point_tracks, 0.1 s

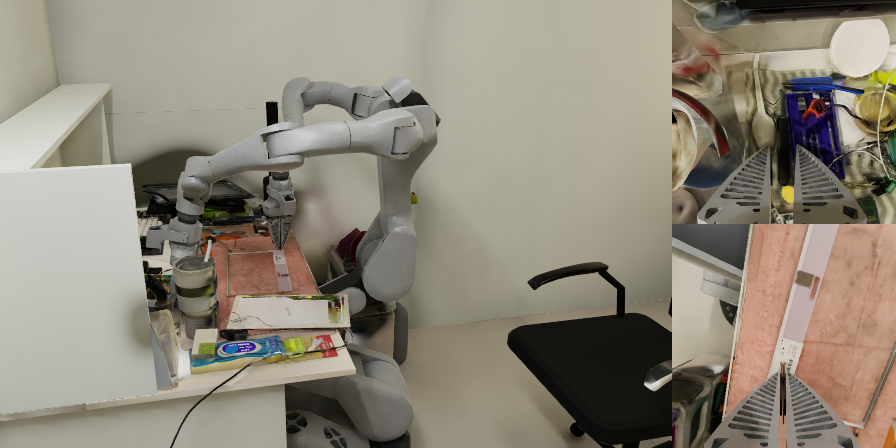R -188 71 2008, -5 91 41, -91 13 -40, 4. L -463 210 1697, -26 92 29, -16 -34 93, 30. Base. Camera 805, 0 -94 -34
0: (279.9, 212.2, 1.959)
1: (282.8, 244.9, 2.012)
2: (276.0, 245.9, 2.003)
10: (178.7, 260.0, 1.662)
11: (171.6, 294.8, 1.720)
12: (170.0, 302.8, 1.674)
base: (0.000, 0.000, 0.000)

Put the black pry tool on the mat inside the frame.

0: (275.3, 214.5, 1.939)
1: (278.0, 247.5, 1.992)
2: (272.1, 248.2, 1.986)
10: (178.9, 260.5, 1.663)
11: (171.8, 295.1, 1.722)
12: (170.2, 303.3, 1.674)
